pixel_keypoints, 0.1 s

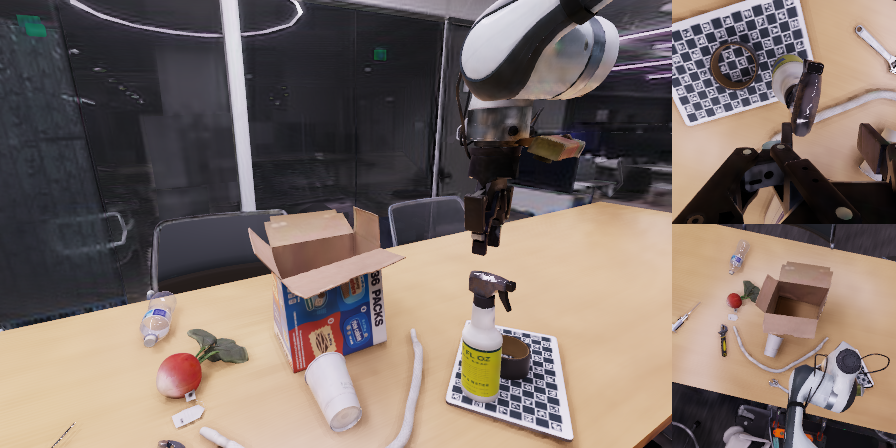R 254 36 550, 3 97 24, -71 20 -68, 55. Camera 512, -2 -95 -30

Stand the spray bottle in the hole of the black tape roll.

R654424504659521504641538514
